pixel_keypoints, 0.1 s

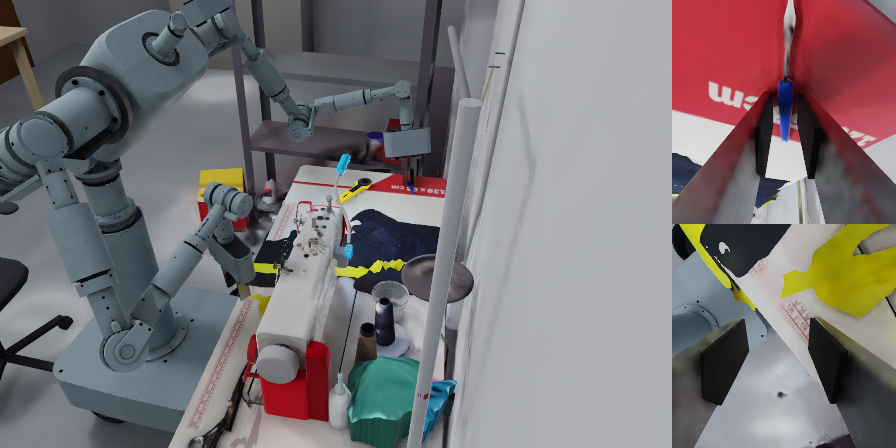R -245 160 1293, 3 73 69, 67 49 -55, 49. L 250 -146 1762, 8 96 26, 97 -14 20, 19. Camera 955, 0 -80 -60

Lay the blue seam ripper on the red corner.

R388573462386611464404639459 L571384500579435501566437500
